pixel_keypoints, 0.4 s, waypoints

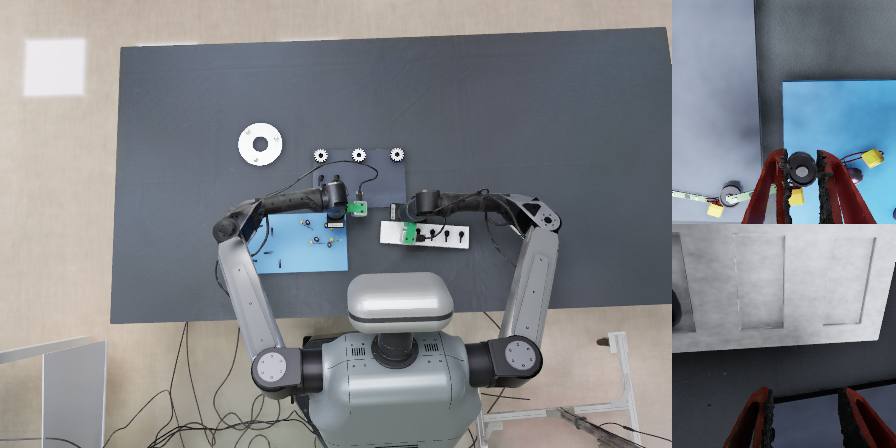R 194 -25 1443, -18 12 98, -98 -7 -17, 28. L -2 -32 1458, 1 15 99, 0 99 -15, 13. Camera 1482, 0 -13 -99

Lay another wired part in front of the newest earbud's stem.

R582486501579497501561494502 L502462500501478501501468499
